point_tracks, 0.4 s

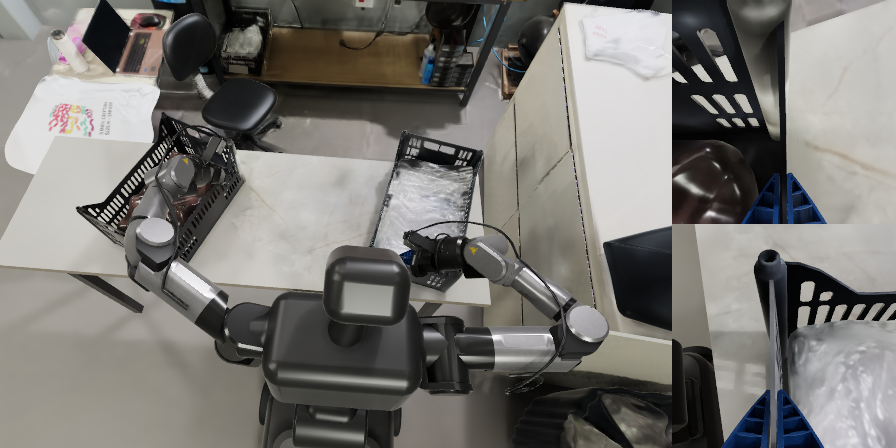R 188 106 1172, -67 14 72, 31 -84 45, 4. L -367 -173 1306, 27 -17 95, 91 37 -19, 4. Camera 1234, 2 -46 -89
0: (432.7, 255.9, 1.086)
1: (397.6, 262.9, 1.167)
2: (399.5, 255.8, 1.178)
10: (205.1, 174.0, 1.192)
11: (229.2, 173.4, 1.304)
12: (223.0, 170.9, 1.308)

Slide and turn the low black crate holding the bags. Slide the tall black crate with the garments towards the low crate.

0: (423.7, 247.1, 1.093)
1: (390.0, 250.9, 1.180)
2: (392.3, 245.4, 1.188)
10: (217.4, 172.2, 1.188)
11: (241.3, 171.4, 1.298)
12: (236.3, 169.1, 1.302)
